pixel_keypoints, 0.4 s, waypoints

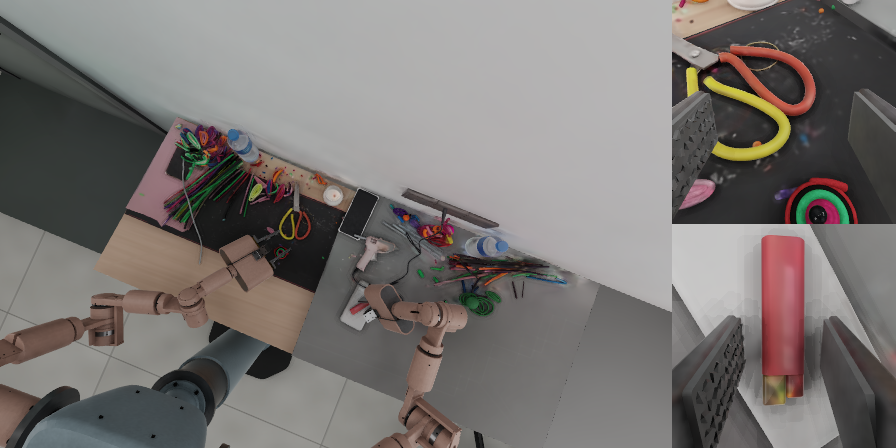R 97 260 1192, -40 13 91, -51 -85 -10, 34. L -175 59 1199, 69 -42 59, 57 82 -7, 61. Camera 1249, 0 -7 -100

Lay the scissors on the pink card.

R549625500535633500525608500 L421556514457546510447517507
